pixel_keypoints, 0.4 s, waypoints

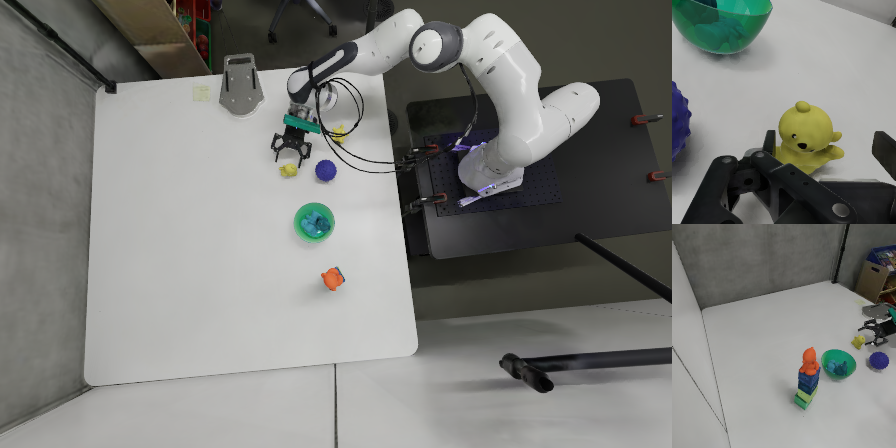R -186 -226 1116, -28 91 29, -93 -18 -31, 85. Camera 1131, 0 -15 -99

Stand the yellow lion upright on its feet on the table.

R462346448470402451438390446
